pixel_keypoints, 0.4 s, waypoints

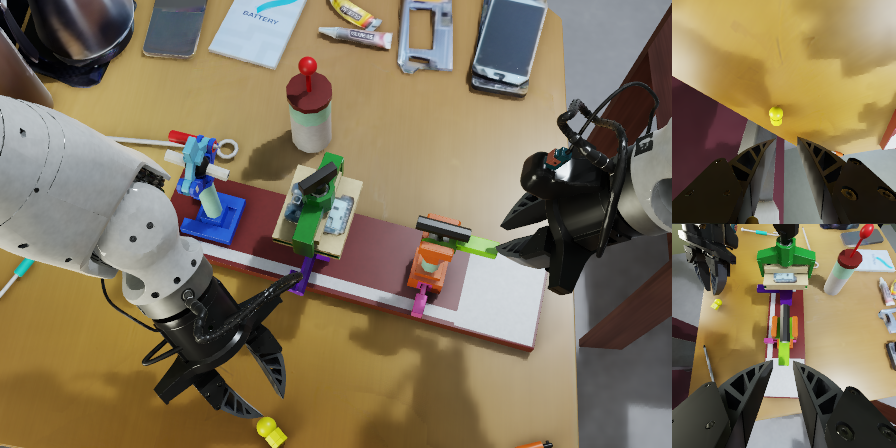R 178 15 714, -48 24 85, 28 -87 40, 25. L -75 183 754, 43 74 52, 72 -63 30, 36. Camera 834, 0 -41 -91

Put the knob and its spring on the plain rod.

R773475500672555499681490501 L362671536441755528398812528
